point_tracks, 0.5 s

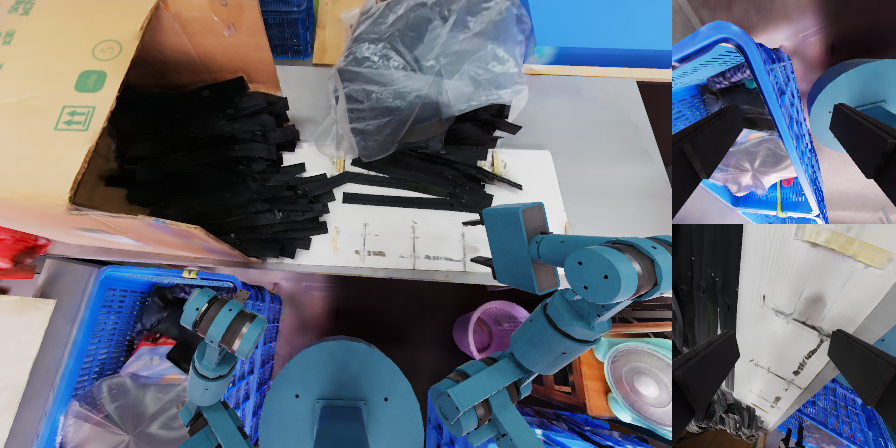R 290 36 587, -18 -2 98, 24 97 6, 72. L -232 219 664, -15 34 93, 92 40 0, 72. Camera 633, -2 -30 -95
0: (522.1, 246.5, 0.469)
1: (469.9, 219.8, 0.585)
2: (479.3, 262.2, 0.590)
10: (227.4, 314.2, 0.553)
11: (256.0, 324.1, 0.664)
12: (220.3, 308.7, 0.664)

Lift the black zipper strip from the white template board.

0: (475.8, 195.9, 0.511)
1: (432.6, 191.9, 0.629)
2: (433.1, 223.5, 0.619)
10: (277.3, 318.5, 0.497)
11: (298.2, 329.8, 0.608)
12: (272.6, 296.0, 0.620)
